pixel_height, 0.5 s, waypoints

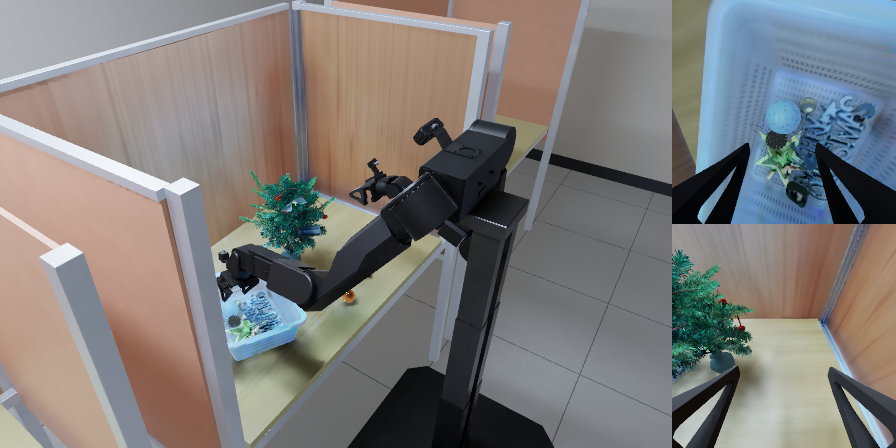R 86 911 1558, -75 36 56, 59 -3 81, 99. L -324 1093 1202, -30 95 3, 70 20 68, 73. Camera 1197, 0 56 83, 100 0 0

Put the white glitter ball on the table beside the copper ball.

R360188286500500500499 L233296097499500500501
